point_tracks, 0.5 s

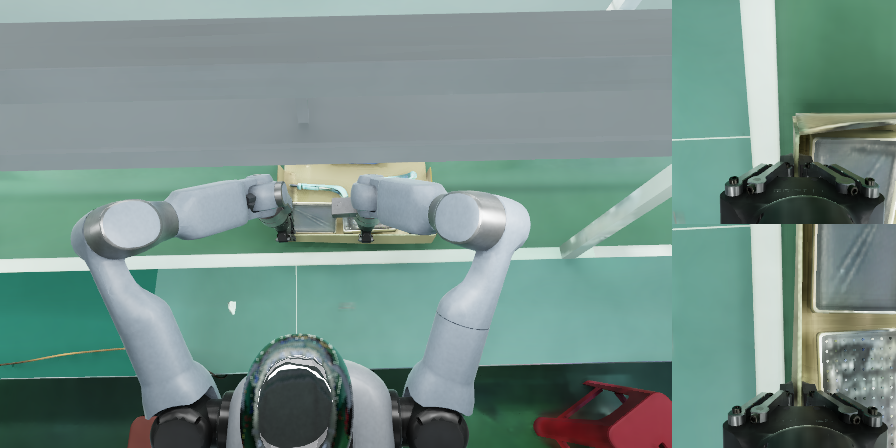R 80 45 1301, 1 38 93, 0 -93 38, 9. L -120 43 1301, 18 37 91, 1 -93 37, 5. Camera 1285, -1 -38 -92
0: (366.2, 224.0, 1.190)
1: (363.9, 244.3, 1.296)
2: (363.7, 235.0, 1.307)
10: (282.3, 223.7, 1.192)
11: (294.5, 234.8, 1.306)
12: (294.2, 243.1, 1.297)

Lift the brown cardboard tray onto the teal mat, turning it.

0: (366.3, 223.1, 1.188)
1: (364.0, 241.7, 1.296)
2: (363.8, 235.1, 1.303)
10: (282.0, 223.1, 1.190)
11: (294.4, 234.9, 1.303)
12: (294.1, 241.4, 1.296)
